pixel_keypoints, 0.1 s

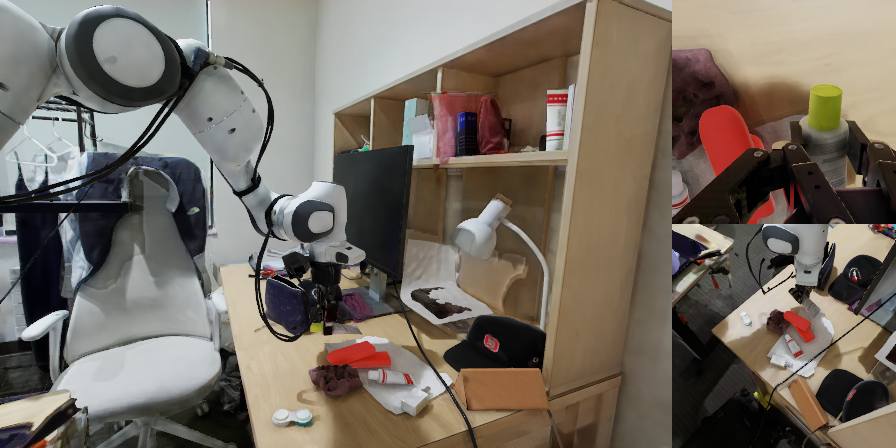R -24 249 792, -2 99 14, -25 -14 96, 35. Camera 426, 2 -99 -14

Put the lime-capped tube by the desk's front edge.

R491583500491656522489651480
